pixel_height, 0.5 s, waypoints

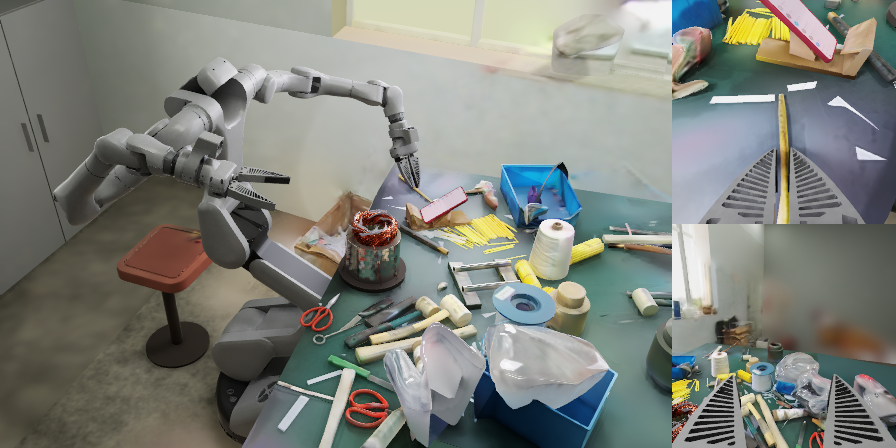R -131 758 1237, 96 19 -20, -19 -7 -98, 119. L 290 1207 2023, 27 82 -50, -88 0 -47, 14. Camera 1226, 0 56 83, 100 0 0

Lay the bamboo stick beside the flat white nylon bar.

R310193461482476497500 L414185020500500499486
